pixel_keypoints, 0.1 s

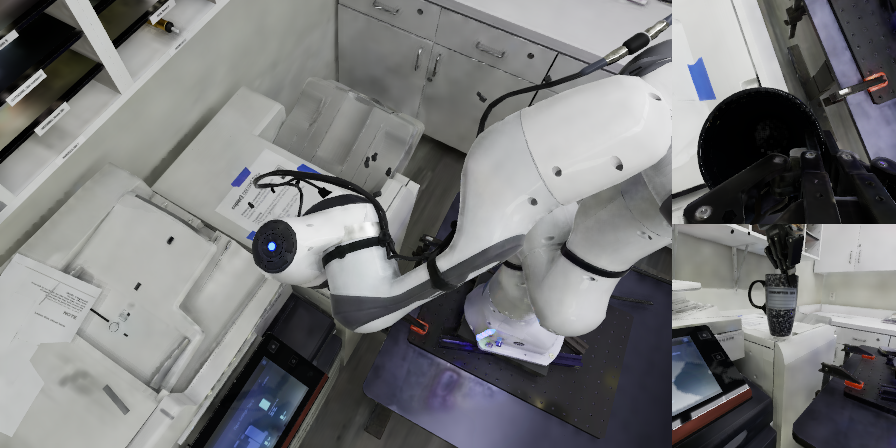R 26 94 908, 31 19 93, 61 71 -35, 8. Camera 1020, 0 -43 -90

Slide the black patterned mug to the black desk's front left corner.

R517589466531591468537603471
